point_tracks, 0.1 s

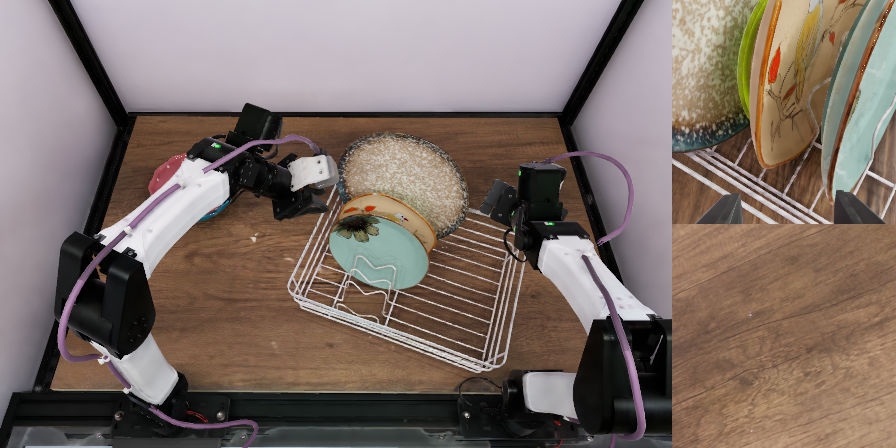R 353 -39 945, 22 -26 94, 90 42 -10, 88. L -28 -44 886, 69 24 69, 16 87 -46, 31. Camera 935, -1 -54 -84
0: (528.3, 219.0, 0.832)
1: (493.0, 192.1, 0.950)
2: (545.6, 215.3, 0.939)
10: (268.5, 179.8, 0.804)
11: (322.5, 211.8, 0.874)
12: (318.4, 187.7, 0.898)

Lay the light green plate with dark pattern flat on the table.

0: (528.3, 218.9, 0.832)
1: (493.1, 191.9, 0.950)
2: (545.6, 215.1, 0.939)
10: (276.7, 181.3, 0.790)
11: (325.8, 217.3, 0.867)
12: (323.6, 191.5, 0.889)
